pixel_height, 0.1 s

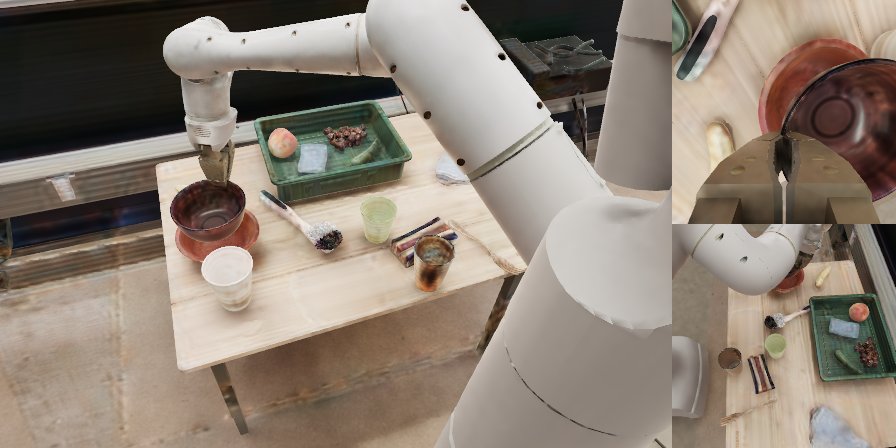R -232 618 703, -2 99 -15, -16 -15 -98, 8. Camera 754, 0 72 69, 100 0 0

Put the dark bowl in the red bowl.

R221183134500500500492
